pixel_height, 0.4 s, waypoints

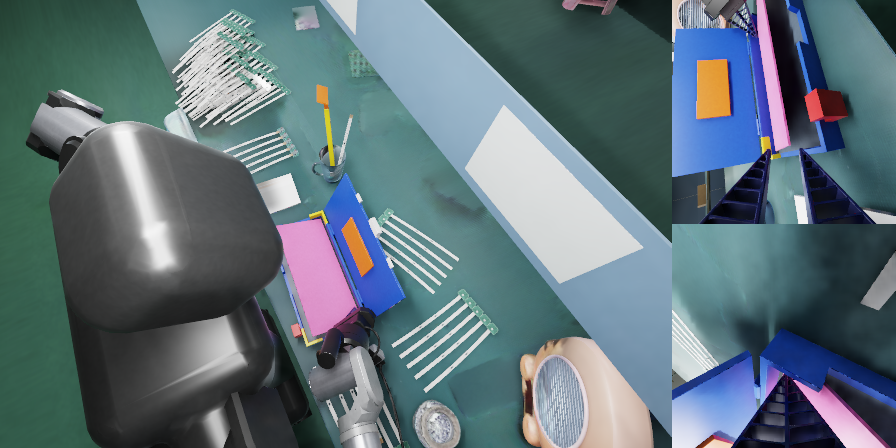R 54 946 174, 19 82 54, -75 48 -45, 0. L -204 886 417, 79 47 -39, -53 85 -4, 30. Camera 969, 0 91 42, 100 0 0

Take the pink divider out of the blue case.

R355310022500500500500 L281232061500500501501
